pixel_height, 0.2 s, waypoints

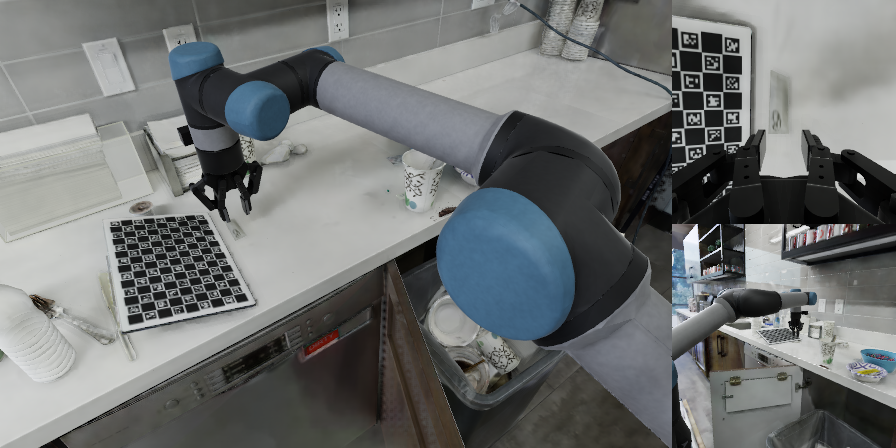R -218 457 602, -2 100 5, 84 -1 54, 33. Camera 524, -3 64 77, 100 5 0

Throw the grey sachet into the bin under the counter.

R235212063499500499501
